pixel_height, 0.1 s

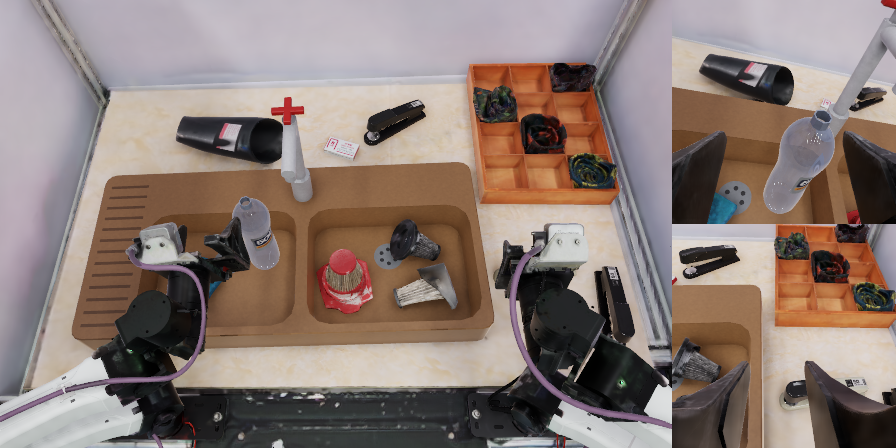R 243 729 368, 4 11 99, 100 -4 -4, 42. L -233 714 403, -2 -8 100, 97 -25 0, 86. Camera 964, -4 87 49, 100 5 0

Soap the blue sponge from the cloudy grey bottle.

R519255220489504496500 L219235223496492500500
